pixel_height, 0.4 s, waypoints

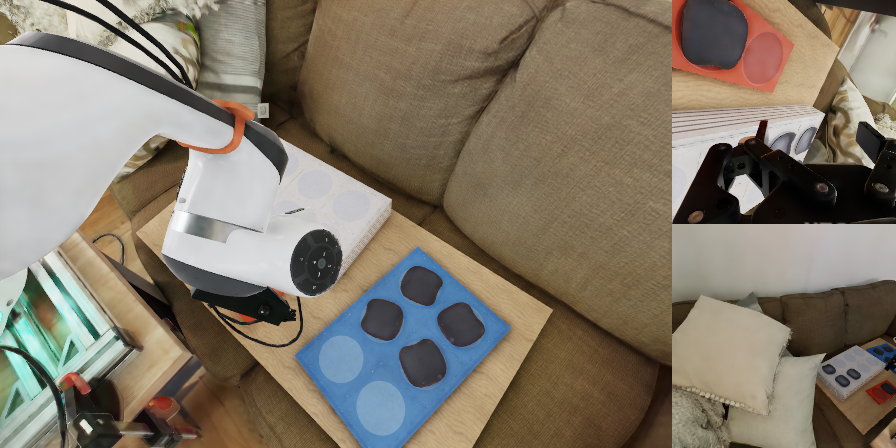R -255 541 302, -60 65 47, -69 -72 13, 87. Camera 880, -9 86 50, 99 11 0

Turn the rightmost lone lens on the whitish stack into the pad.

R232210352466535535501
